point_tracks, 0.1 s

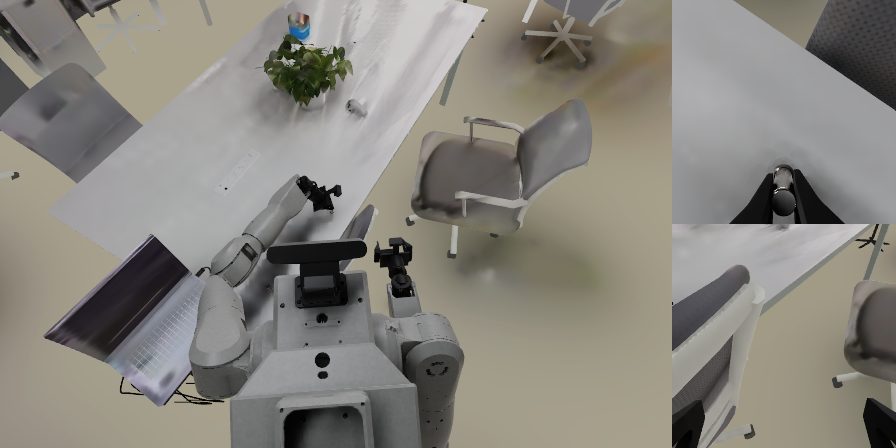R 203 71 1329, -6 -65 76, 100 -8 1, 90. L -21 -74 1536, 54 36 76, 9 87 -48, 12. Camera 1362, -2 -48 -88
0: (396.2, 266.9, 1.239)
1: (375.6, 244.3, 1.329)
2: (404.7, 241.8, 1.330)
10: (314.9, 195.2, 1.446)
11: (331.4, 210.1, 1.529)
12: (330.8, 203.9, 1.544)

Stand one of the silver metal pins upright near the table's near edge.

0: (395.9, 267.4, 1.240)
1: (375.3, 244.8, 1.330)
2: (404.4, 242.4, 1.331)
10: (315.9, 196.3, 1.450)
11: (332.3, 210.0, 1.536)
12: (331.9, 206.1, 1.545)
